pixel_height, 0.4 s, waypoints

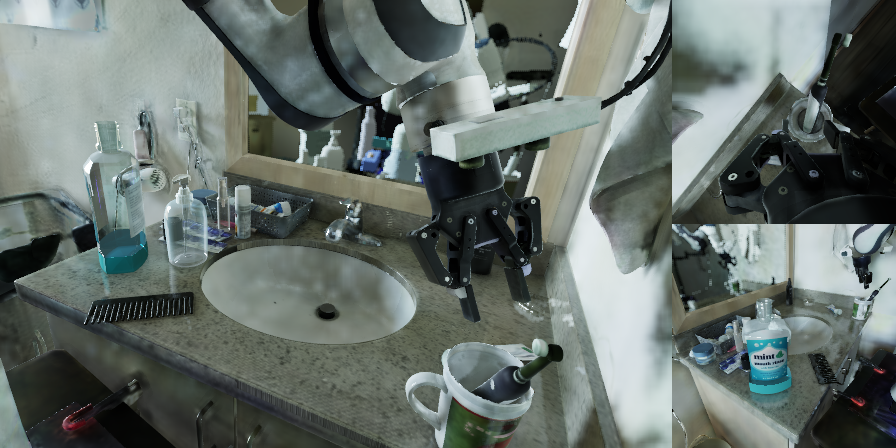R 181 212 333, 35 87 -34, -92 25 -28, 53. Camera 397, 3 39 92, 100 -9 0

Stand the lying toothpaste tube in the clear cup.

R471300158534554487499
